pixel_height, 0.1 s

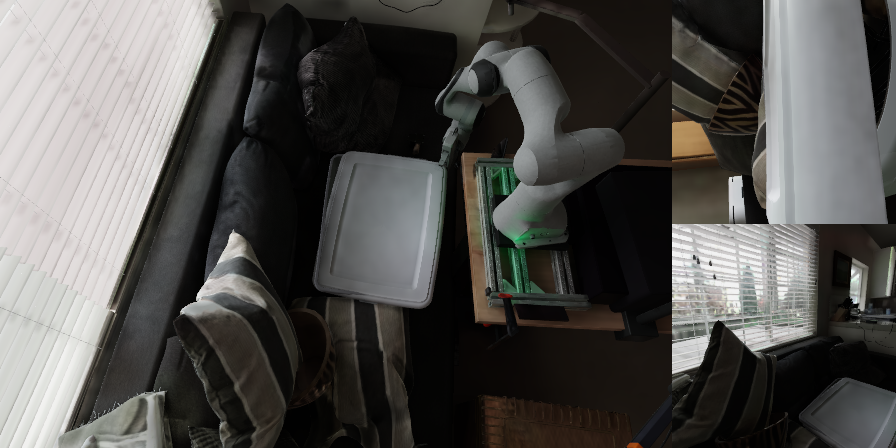R 385 1355 916, -49 14 -86, 14 99 8, 47. Camera 1547, -1 89 45, 100 1 0

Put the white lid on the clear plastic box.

R444165192500500500502
